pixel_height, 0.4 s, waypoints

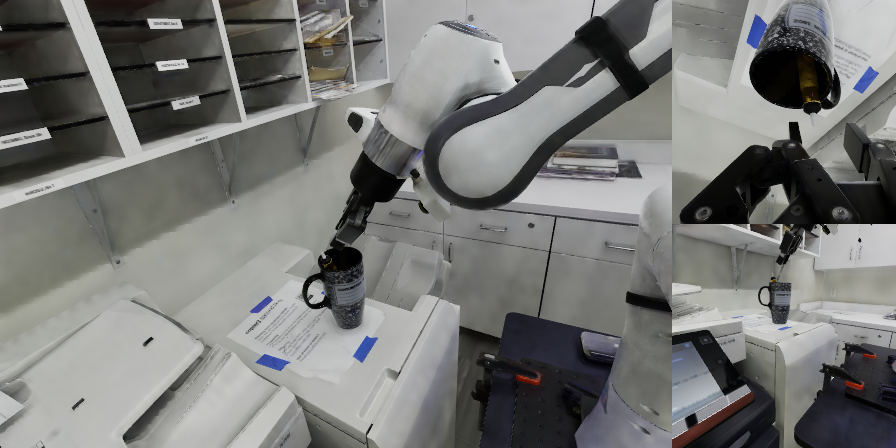R -28 281 507, -50 82 27, -22 18 -96, 40. Camera 513, -6 46 89, 99 13 0

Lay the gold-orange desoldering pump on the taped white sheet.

R326252190507497506501
